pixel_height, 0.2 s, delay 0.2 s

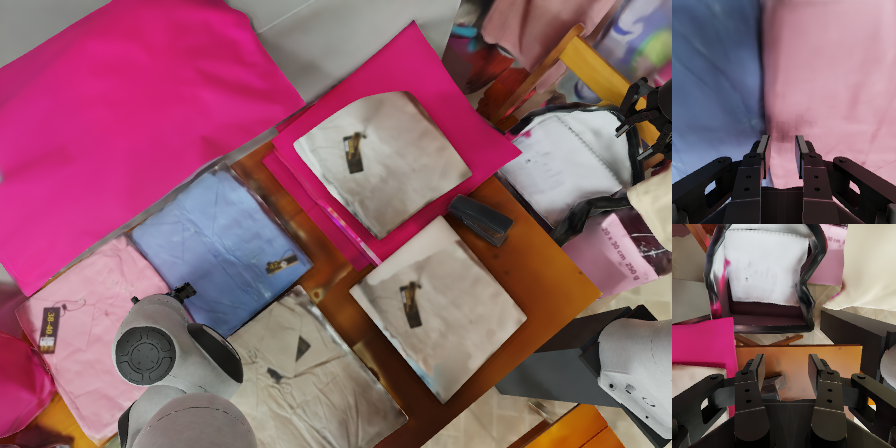R 480 685 358, 0 100 1, 59 1 -81, 40. L -317 883 127, -28 91 32, -76 0 -65, 23. Camera 968, 0 95 30, 100 0 0

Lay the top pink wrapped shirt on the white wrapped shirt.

R637140282500500500501 L166303079499502499501
